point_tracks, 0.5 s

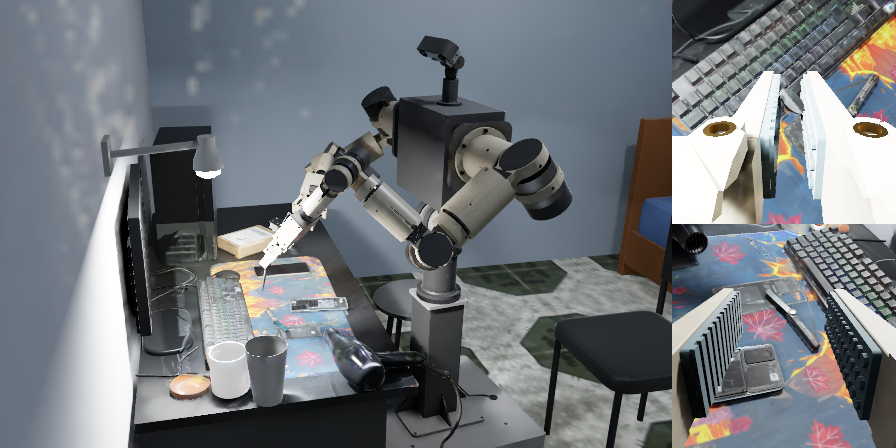R -87 -1 1918, -22 73 -65, -97 -20 11, 36. L -159 85 1602, -53 57 63, 51 -38 77, 9. Camera 871, 0 -94 -34
0: (315.3, 193.6, 1.996)
1: (314.8, 225.5, 1.915)
2: (295.3, 221.6, 1.921)
10: (292.9, 231.5, 1.527)
11: (271.5, 257.7, 1.613)
12: (264.3, 262.9, 1.591)

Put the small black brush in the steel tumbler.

0: (315.3, 193.6, 1.996)
1: (314.8, 225.5, 1.915)
2: (295.2, 221.5, 1.922)
10: (307.0, 249.9, 1.355)
11: (273.9, 288.8, 1.408)
12: (271.4, 292.9, 1.390)
